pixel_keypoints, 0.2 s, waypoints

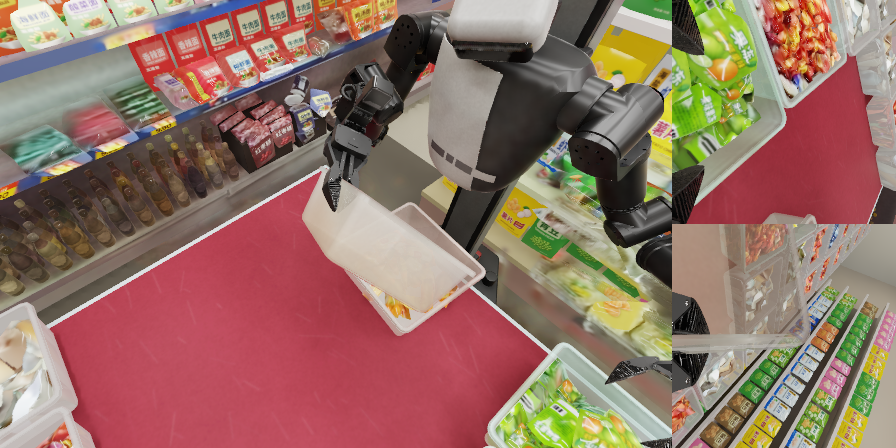R 3 -32 642, -14 88 -45, -88 -32 -35, 4. L 511 344 640, -80 46 38, -18 -79 59, 92. Camera 928, 0 -61 -79

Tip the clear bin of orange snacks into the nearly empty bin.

R490374532480451543472447550
